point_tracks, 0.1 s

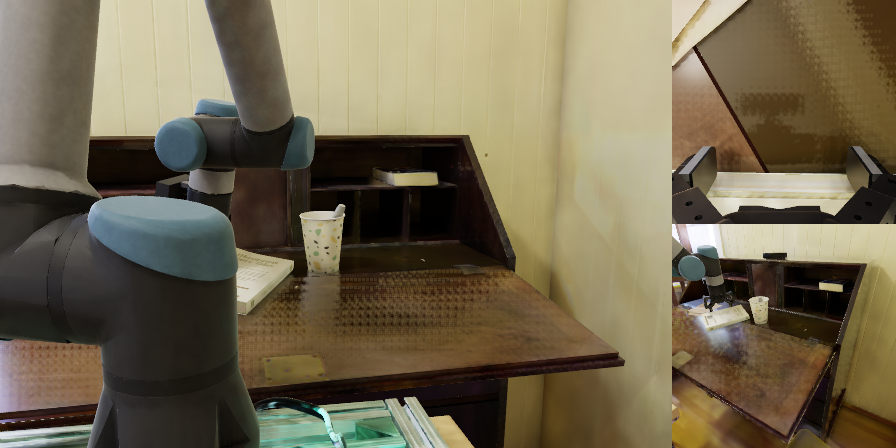R -243 85 992, -18 94 29, 29 -23 93, 85. Camera 280, 0 -98 -18
0: (208.5, 207.7, 0.957)
1: (185.2, 280.4, 0.943)
2: (215.6, 262.5, 1.040)

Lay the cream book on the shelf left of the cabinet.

0: (213.9, 211.9, 0.941)
1: (190.4, 285.8, 0.929)
2: (219.7, 266.1, 1.027)
